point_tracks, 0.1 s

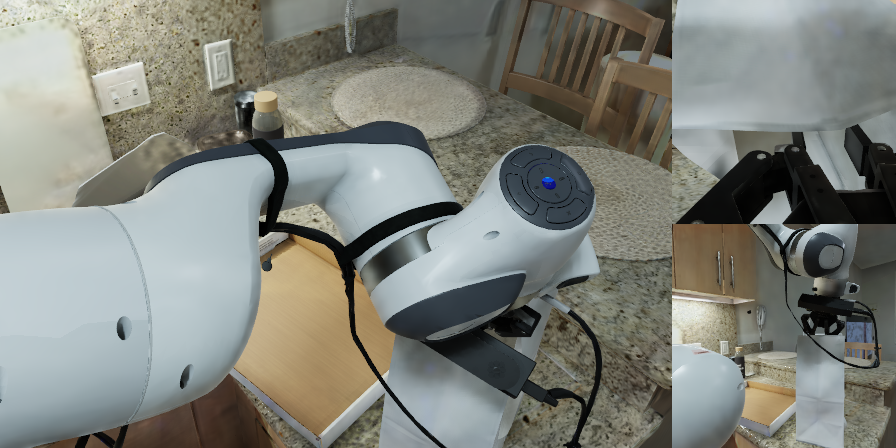R 155 106 753, 2 39 92, -84 -49 23, 36. Camera 867, 0 -78 -62
0: (484.7, 282.1, 0.643)
1: (486.0, 325.2, 0.747)
2: (444.9, 300.8, 0.760)

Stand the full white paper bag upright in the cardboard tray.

0: (481.2, 283.3, 0.641)
1: (481.2, 323.7, 0.747)
2: (440.6, 299.1, 0.759)
